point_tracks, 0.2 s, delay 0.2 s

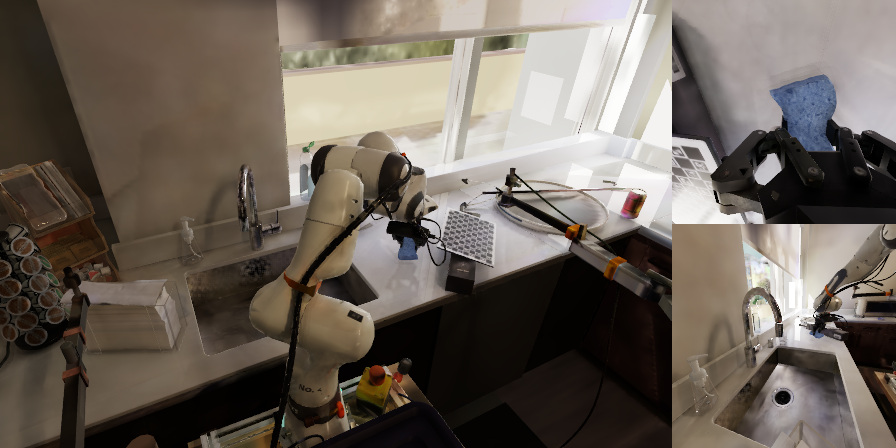R 264 87 1472, 8 74 67, -92 -20 33, 49. Camera 904, 0 -85 -53
0: (410.5, 223.5, 1.391)
1: (418.4, 250.1, 1.461)
2: (399.6, 245.8, 1.483)

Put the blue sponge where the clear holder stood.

0: (409.1, 227.2, 1.411)
1: (410.8, 252.4, 1.486)
2: (402.7, 250.3, 1.496)
